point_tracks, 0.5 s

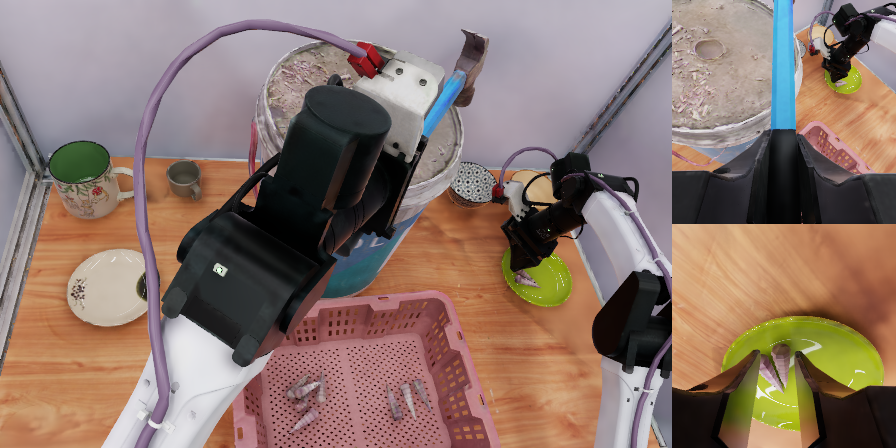R 367 72 1049, -43 39 81, 61 -54 58, 29. L 54 -48 532, 49 -44 75, 84 48 -26, 21. Camera 867, 16 -57 -81
0: (564.2, 237.5, 0.951)
1: (512.5, 266.6, 1.035)
2: (522.4, 252.8, 1.063)
10: (331.1, 229.6, 0.441)
11: (406.5, 186.2, 0.526)
12: (372.1, 168.1, 0.537)

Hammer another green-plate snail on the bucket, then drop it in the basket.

0: (561.2, 244.9, 0.968)
1: (511.3, 273.2, 1.052)
2: (521.0, 260.1, 1.079)
10: (331.1, 229.6, 0.441)
11: (397.6, 181.5, 0.529)
12: (380.7, 172.6, 0.534)
